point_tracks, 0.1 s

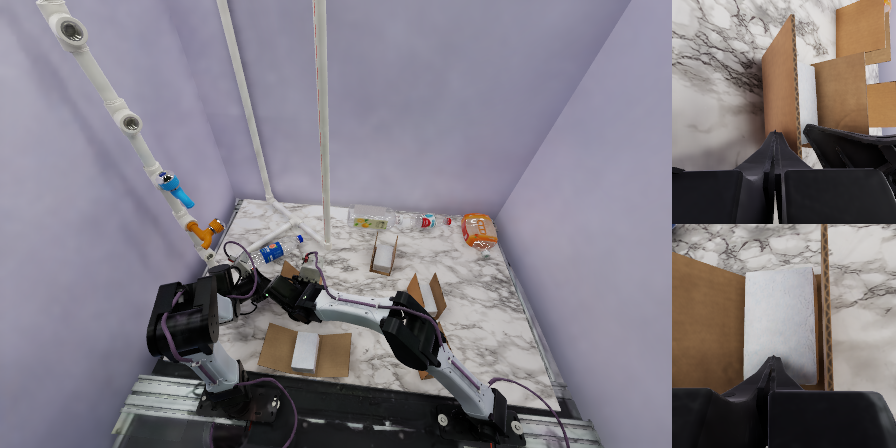R -99 217 890, 2 -20 98, 98 21 3, 0. L -186 202 891, 61 -26 75, 61 -45 -65, 0. Camera 851, 2 -69 -73
0: (300.1, 309.4, 0.772)
1: (302.4, 290.0, 0.890)
2: (308.5, 291.3, 0.890)
10: (247.7, 303.2, 0.802)
11: (280.6, 284.9, 0.885)
12: (277.7, 286.8, 0.898)

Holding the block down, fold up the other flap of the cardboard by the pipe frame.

0: (301.1, 314.0, 0.787)
1: (303.5, 296.4, 0.906)
2: (309.5, 297.4, 0.906)
10: (254.3, 303.2, 0.790)
11: (287.4, 285.0, 0.872)
12: (284.5, 287.2, 0.885)
